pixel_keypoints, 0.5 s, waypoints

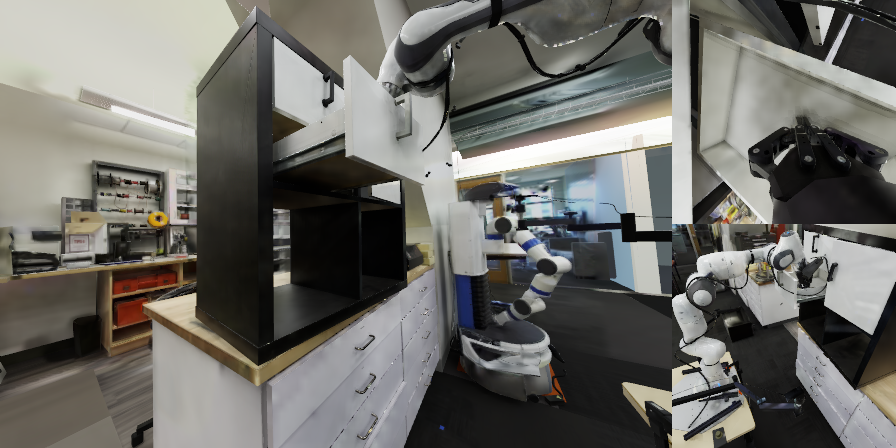R 64 -148 603, -35 92 19, 87 40 -29, 8. Camera 265, -5 -100 5

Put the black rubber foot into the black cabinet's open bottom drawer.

R539358499519420498526423502
